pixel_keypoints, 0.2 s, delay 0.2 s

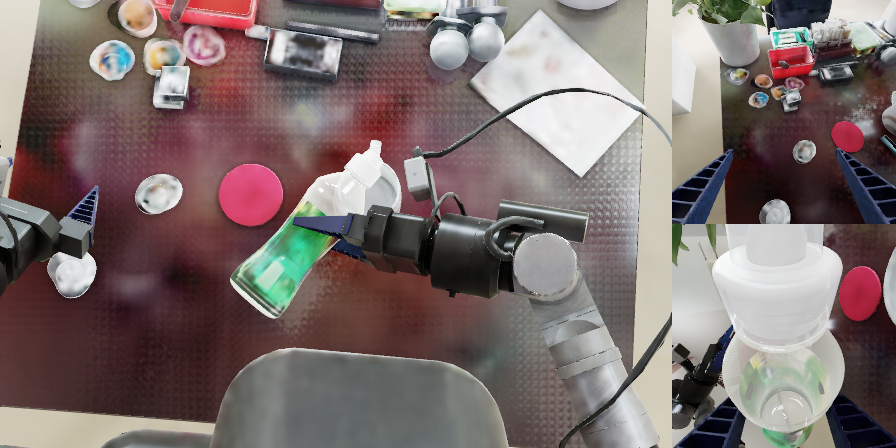R -32 6 1007, -92 -22 32, 25 30 92, 65. L -321 -52 937, 26 -62 74, 95 31 -7, 103. Camera 1159, 0 -19 -98

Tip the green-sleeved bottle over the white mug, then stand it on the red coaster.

R569544509473492527478523484
